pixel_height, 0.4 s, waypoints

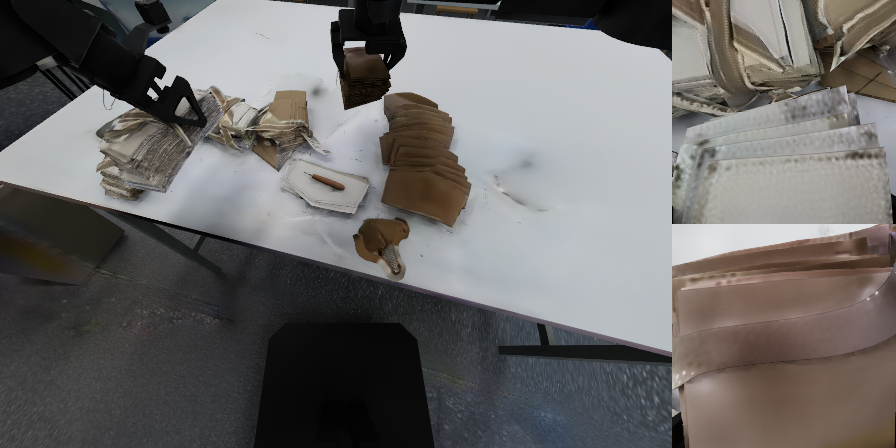R 54 227 490, -3 97 26, 100 1 8, 82. L -271 227 357, 21 90 38, 86 1 -50, 83. Base. Camera 355, 0 87 50, 100 0 0

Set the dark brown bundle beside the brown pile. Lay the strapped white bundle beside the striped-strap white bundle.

R341079106499501501460 L191134088501500499459 B500500500
